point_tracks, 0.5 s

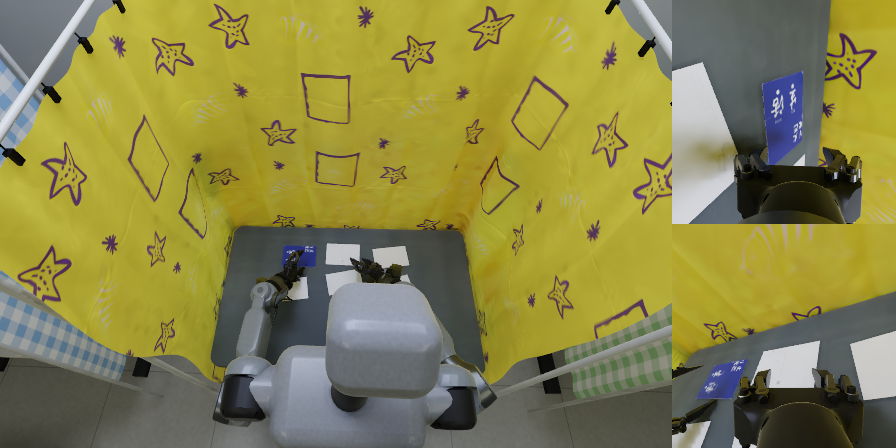R 87 144 1539, -49 -33 81, 84 9 54, 60. L -134 145 1550, 37 -36 86, 2 -92 -40, 81. Camera 1444, -1 -52 -86
0: (374.2, 272.3, 1.442)
1: (349.4, 259.1, 1.517)
2: (365.3, 259.8, 1.560)
10: (289.3, 273.4, 1.447)
11: (303.0, 248.5, 1.530)
12: (303.4, 270.2, 1.570)

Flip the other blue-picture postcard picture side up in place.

0: (374.4, 272.0, 1.442)
1: (349.6, 258.9, 1.517)
2: (365.5, 259.6, 1.560)
10: (289.5, 273.5, 1.440)
11: (303.9, 247.9, 1.521)
12: (303.4, 271.3, 1.565)
